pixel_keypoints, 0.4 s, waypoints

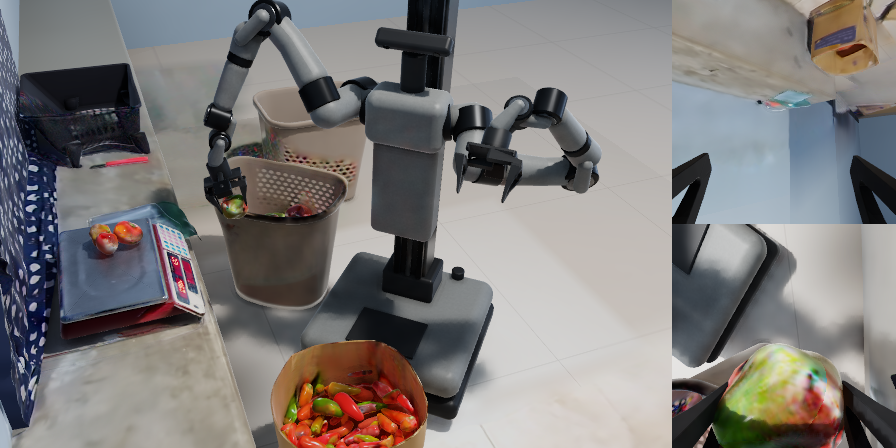R -278 -49 1919, 27 85 45, -95 31 -3, 66. L 294 -65 1438, -31 92 -22, 91 22 -35, 89. Base. Camera 1594, 0 -83 -56

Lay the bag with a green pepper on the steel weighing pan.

R370415467394470475367485459 B500500500
